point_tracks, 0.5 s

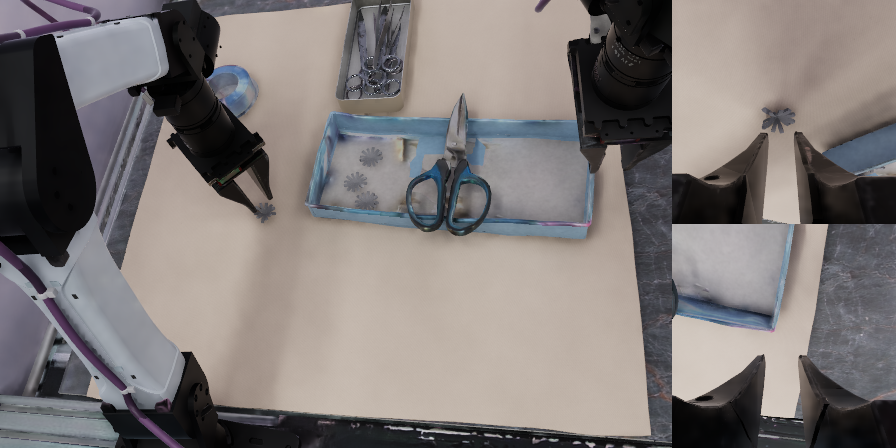R 261 -67 660, 17 24 96, 99 -5 -16, 28. L -102 -34 848, 22 47 85, 78 -61 13, 18. Camera 703, -23 -50 -84
0: (639.9, 103.9, 0.546)
1: (582.1, 155.8, 0.664)
2: (634.4, 152.7, 0.657)
10: (217.3, 140.4, 0.745)
11: (265.6, 187.2, 0.850)
12: (241.1, 205.8, 0.845)

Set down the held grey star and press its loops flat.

0: (640.0, 103.9, 0.545)
1: (582.2, 155.9, 0.664)
2: (634.5, 152.9, 0.656)
10: (222.5, 143.7, 0.758)
11: (270.4, 192.7, 0.860)
12: (245.2, 211.4, 0.855)
